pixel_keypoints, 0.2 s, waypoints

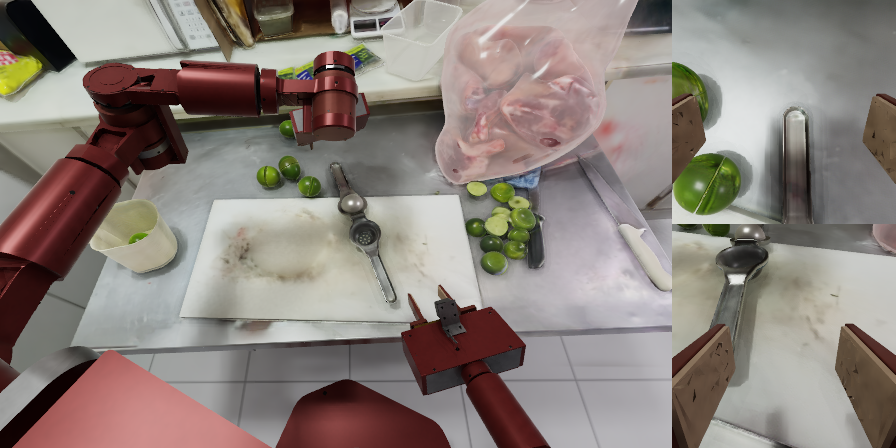R 154 126 537, -18 -46 87, 97 -25 7, 46. L -19 -192 720, -6 7 100, 96 -28 8, 71. Base. Head 25 58. Camera 611, -9 -54 -84

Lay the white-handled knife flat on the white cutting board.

R672680484603607493648591493 L478316474499344479457362478 B500500500 E500500
